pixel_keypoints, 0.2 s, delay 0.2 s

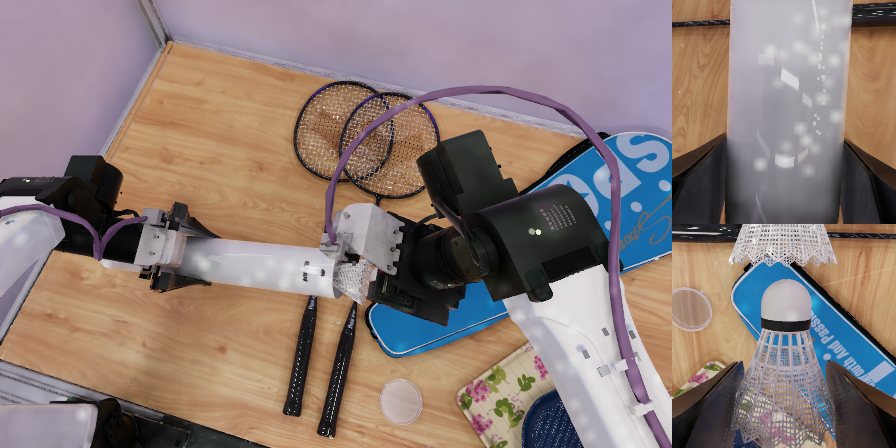R 100 77 545, -38 26 89, 21 -91 36, 54. L -193 55 653, 88 23 41, -14 96 -24, 64. Camera 745, 0 -37 -93

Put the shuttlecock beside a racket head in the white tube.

R639565515574630511581556509 L289529500368592501380517499
